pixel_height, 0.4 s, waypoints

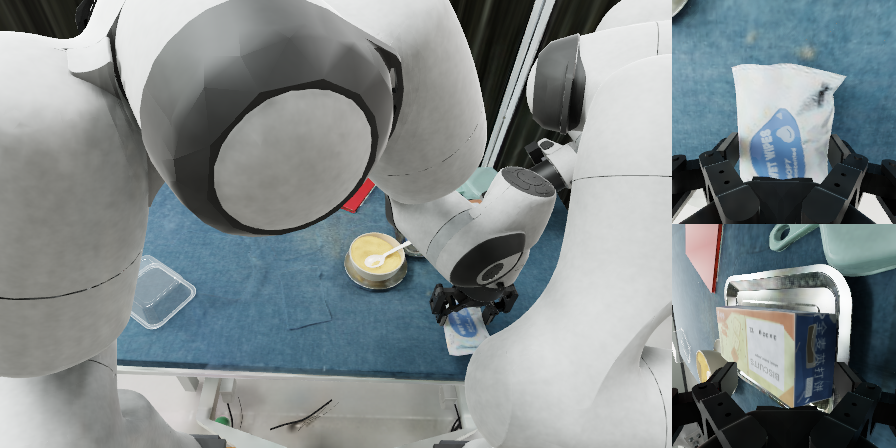R 388 619 679, -74 67 -6, 67 75 3, 85. L 253 632 386, 0 100 -1, 100 0 3, 75. Camera 686, 2 71 71, 100 -2 0

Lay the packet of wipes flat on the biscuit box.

R510195108500500500501 L463318056501500500460
